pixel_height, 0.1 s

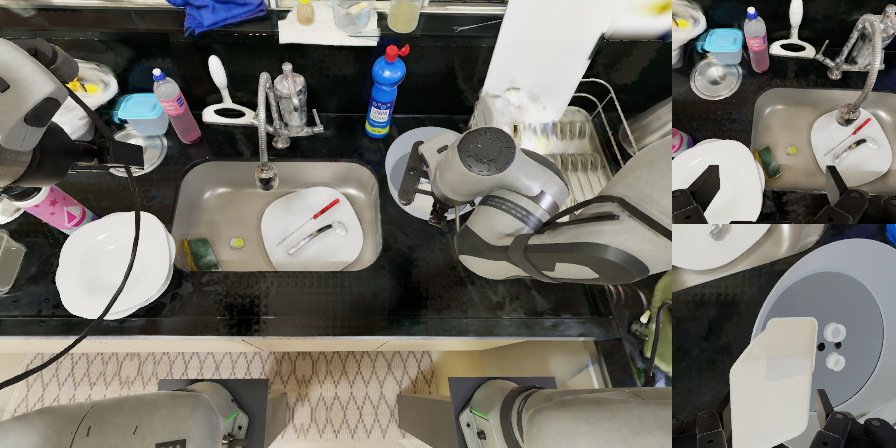R 253 691 380, 13 94 32, 30 -35 89, 68. L -310 417 282, 2 88 48, 100 -4 4, 88. Camera 953, 2 91 42, 100 -2 0

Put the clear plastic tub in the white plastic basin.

R440198274500500500520
